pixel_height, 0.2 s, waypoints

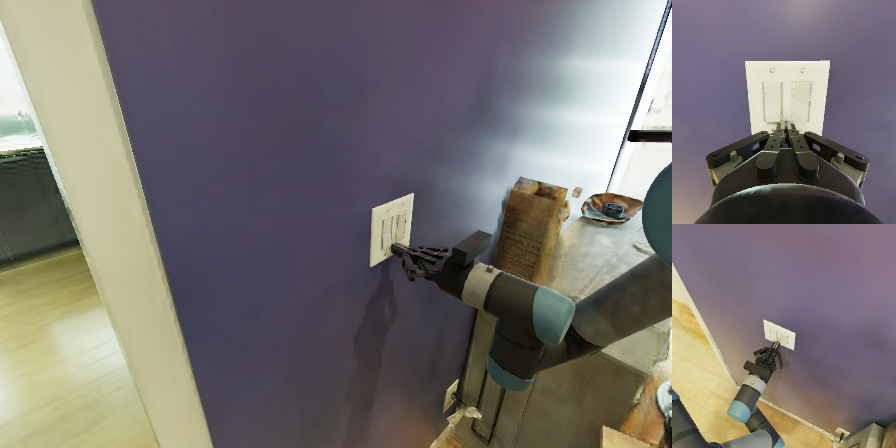R 130 358 613, -69 0 73, 73 1 69, 1. Camera 688, 0 44 90, 100 1 0

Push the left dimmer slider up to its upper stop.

R401241353500500500499
